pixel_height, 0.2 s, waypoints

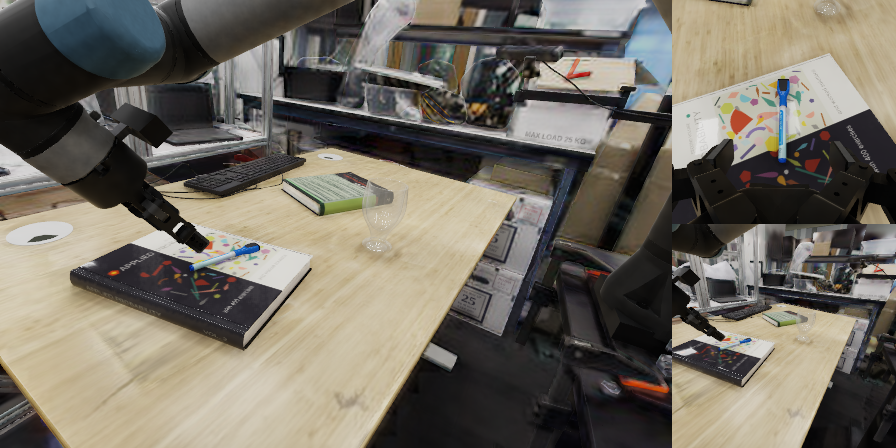R -188 241 443, 44 77 46, 73 0 -69, 85. Camera 337, 5 42 91, 99 -11 0

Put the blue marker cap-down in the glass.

R186234094500500499500
